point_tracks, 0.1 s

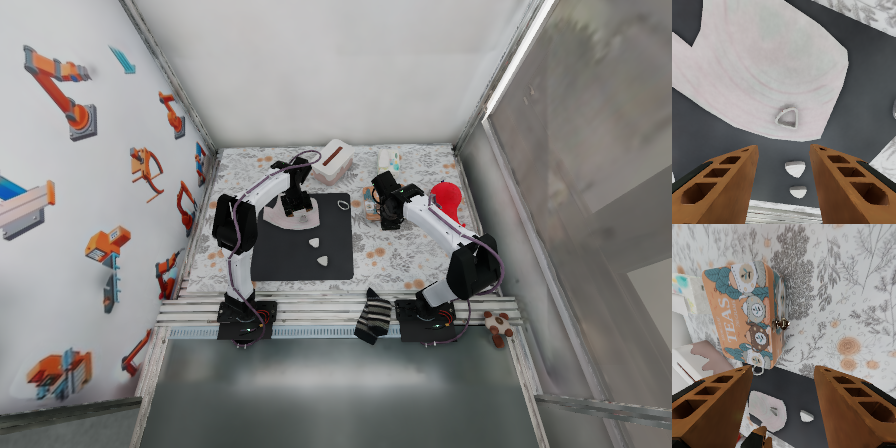R 183 -31 942, 6 13 99, 8 99 -13, 59. L -142 -47 1028, 4 45 89, 95 -29 11, 49. Camera 954, -2 -48 -88
0: (392.4, 209.1, 0.823)
1: (386.3, 204.5, 0.947)
2: (388.5, 226.3, 0.937)
10: (294.0, 194.8, 0.921)
11: (308.1, 209.3, 1.032)
12: (290.8, 214.4, 1.024)

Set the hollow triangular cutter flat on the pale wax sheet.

0: (392.4, 209.1, 0.823)
1: (386.2, 204.3, 0.947)
2: (388.5, 226.4, 0.937)
10: (290.6, 196.6, 0.901)
11: (304.6, 212.4, 1.010)
12: (286.7, 217.3, 1.001)
